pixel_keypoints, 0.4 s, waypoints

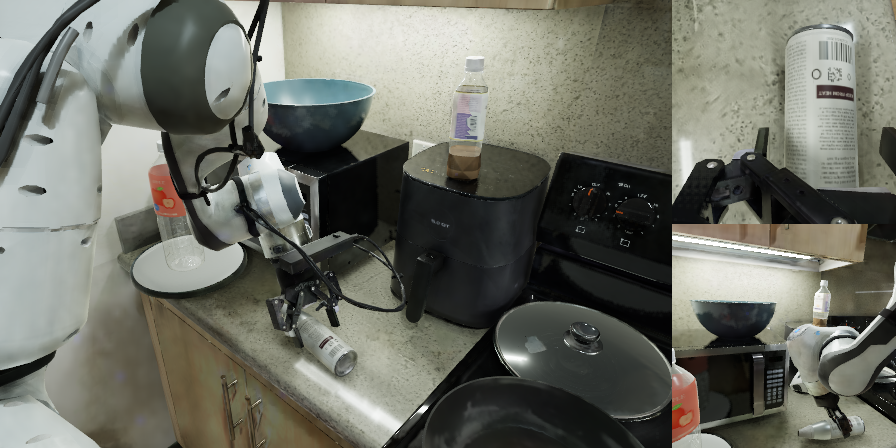R -33 207 854, 32 94 11, -76 32 -56, 80. Camera 618, 0 -89 -46

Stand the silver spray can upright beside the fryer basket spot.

R458583528502653517458690512
